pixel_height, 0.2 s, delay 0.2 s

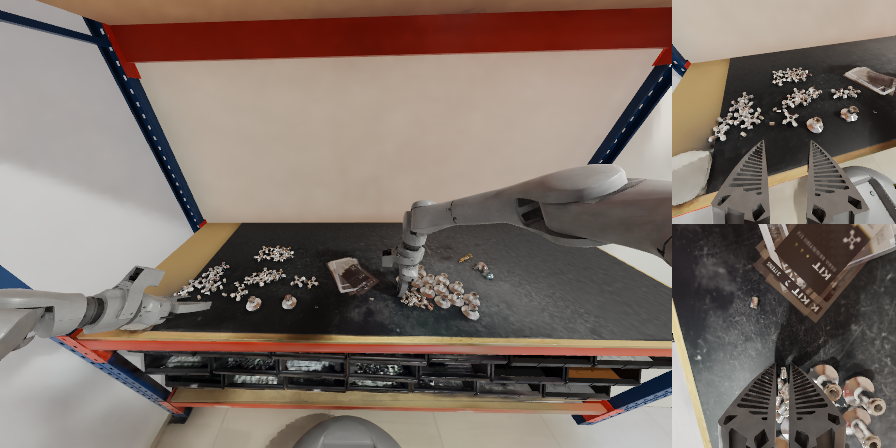R 251 649 504, 1 100 0, 19 0 98, 19. L -460 528 379, 18 76 62, 96 0 -28, 75. Base. Camera 664, -1 53 85, 100 2 0

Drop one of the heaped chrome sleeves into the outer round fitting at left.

R399292016500500501486 L196302136500500500500
